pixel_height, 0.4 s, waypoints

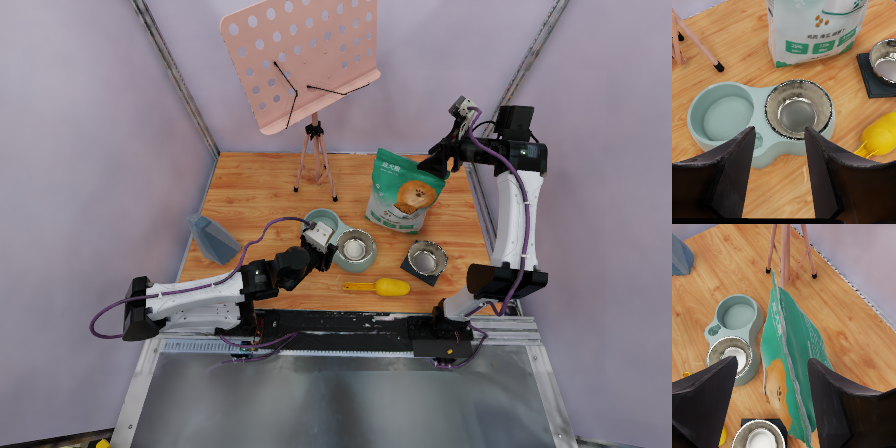R 233 539 523, -79 34 52, 57 6 82, 61. L -27 719 365, 57 25 78, 80 5 -60, 44. Camera 941, -1 86 51, 100 1 0

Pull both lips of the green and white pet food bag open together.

R419151403508485506501 L327239232501494493499
